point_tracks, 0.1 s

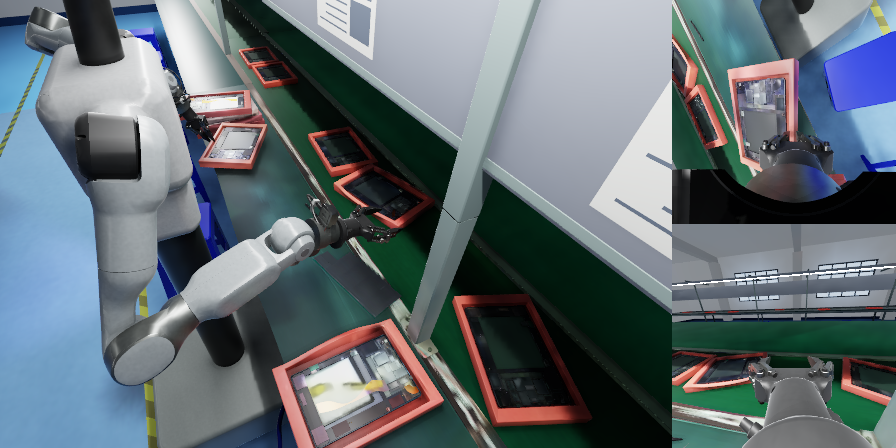R 148 -13 954, 80 -17 58, 55 59 -59, 89. L -533 -357 1509, 39 57 72, -92 25 31, 17. Camera 852, 0 -72 -69
0: (356.4, 226.7, 0.885)
1: (377.9, 207.8, 0.986)
2: (403.7, 231.4, 0.922)
10: (192.7, 118.8, 1.423)
11: (208.5, 142.2, 1.515)
12: (215.4, 139.5, 1.503)

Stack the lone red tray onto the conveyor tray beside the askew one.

10: (193.2, 118.4, 1.422)
11: (210.6, 141.2, 1.511)
12: (214.4, 139.7, 1.505)
